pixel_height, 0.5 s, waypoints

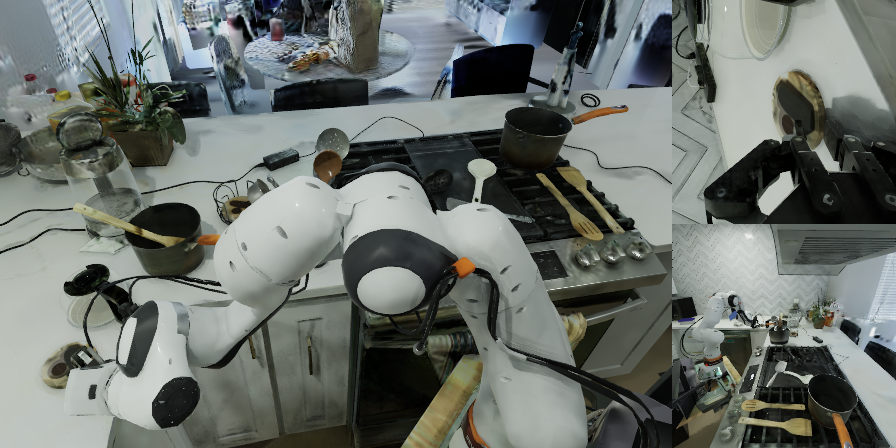R -476 744 435, -75 50 43, 43 86 -25, 26. Camera 769, 0 65 76, 100 0 0

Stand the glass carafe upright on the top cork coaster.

R088351102489513503501
